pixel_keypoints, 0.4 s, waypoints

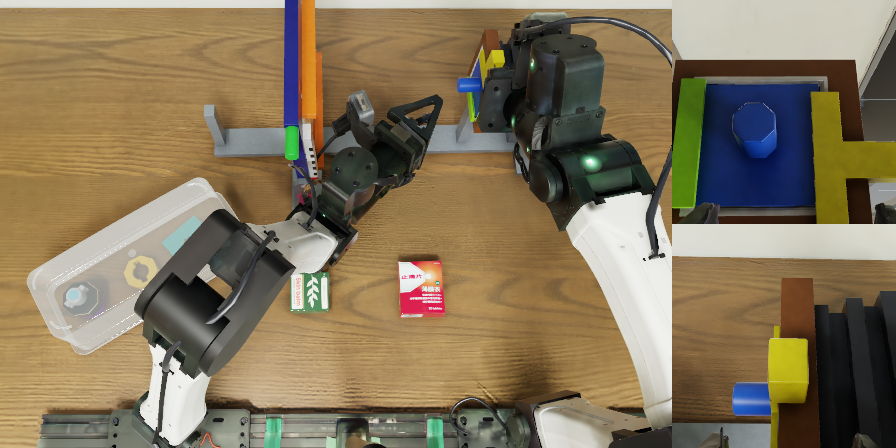R 217 -185 706, -1 -59 81, 100 -1 1, 36. L 136 -157 793, 66 -71 23, -1 -31 -95, 44. Camera 890, 1 -33 -94

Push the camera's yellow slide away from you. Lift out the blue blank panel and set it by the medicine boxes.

R700343500647282500695281500 L547420522607320522598356525
